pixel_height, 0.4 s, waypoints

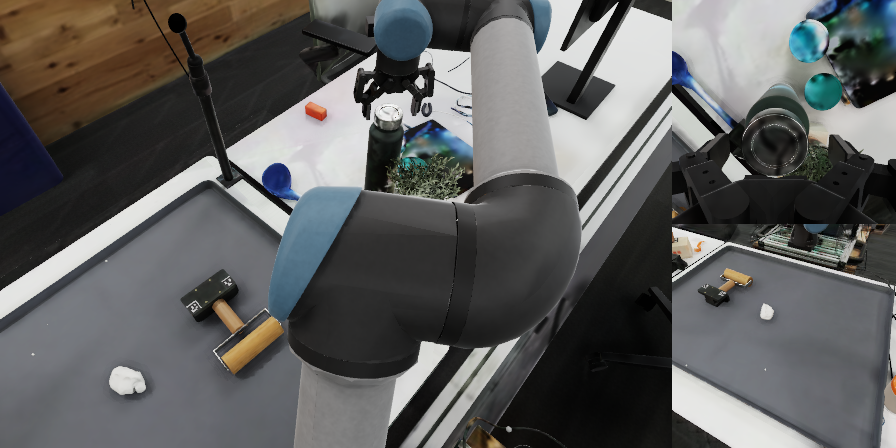R 109 554 671, 0 100 0, 99 0 13, 85. Camera 812, 0 81 59, 100 0 0

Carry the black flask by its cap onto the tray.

R389115254500500500496
